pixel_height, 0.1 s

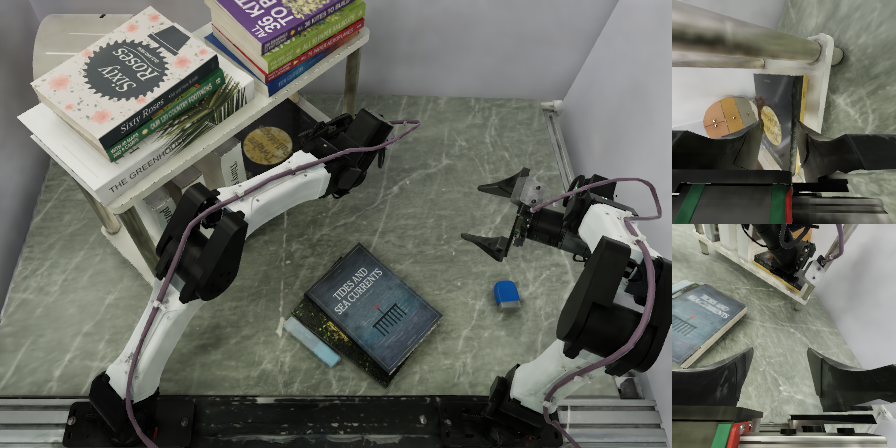R 279 805 513, -89 16 42, 35 -35 87, 84. L -13 831 674, -16 54 82, 43 79 -44, 48. Camera 957, 3 86 52, 100 -4 0

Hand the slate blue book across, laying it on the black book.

R477213152500500500501 L322157107496502494499
